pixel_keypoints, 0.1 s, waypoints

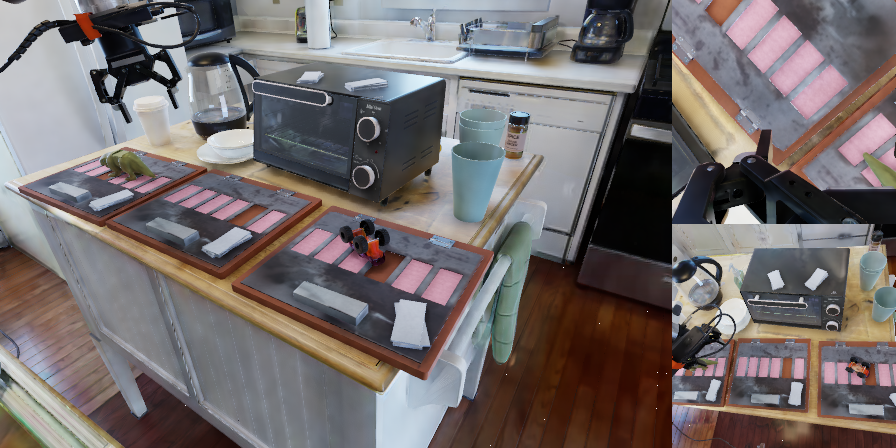R -349 -207 808, 26 88 39, -95 31 -7, 88. Camera 410, -3 -85 -52

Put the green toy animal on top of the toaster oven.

R288288586335365618284388565
